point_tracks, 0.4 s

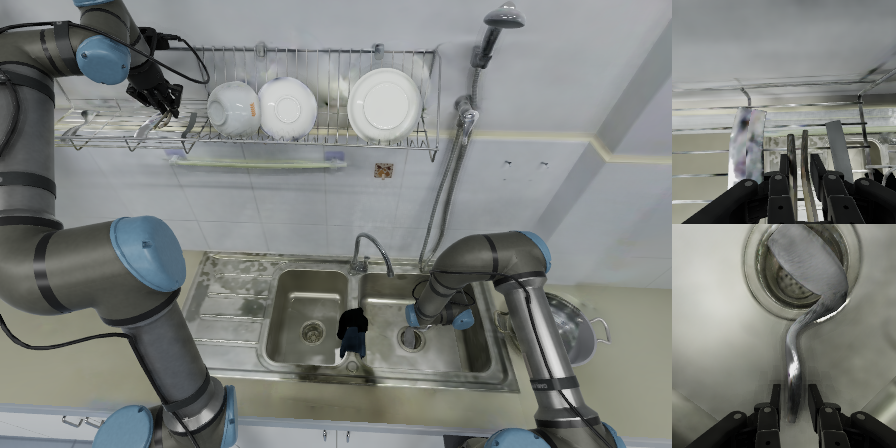R 417 403 1433, 0 67 74, -60 -59 53, 28. L -432 -291 886, 2 39 92, 100 5 -4, 23. Camera 1162, 0 -67 -75
0: (441.4, 305.6, 1.344)
1: (439.2, 324.0, 1.420)
2: (430.5, 315.5, 1.446)
10: (145.6, 75.9, 0.775)
11: (178.3, 112.6, 0.885)
12: (162.1, 112.0, 0.887)

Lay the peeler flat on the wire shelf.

0: (440.8, 306.8, 1.352)
1: (438.6, 325.0, 1.427)
2: (430.0, 316.5, 1.453)
10: (148.8, 83.4, 0.788)
11: (176.3, 118.5, 0.898)
12: (168.9, 118.2, 0.899)
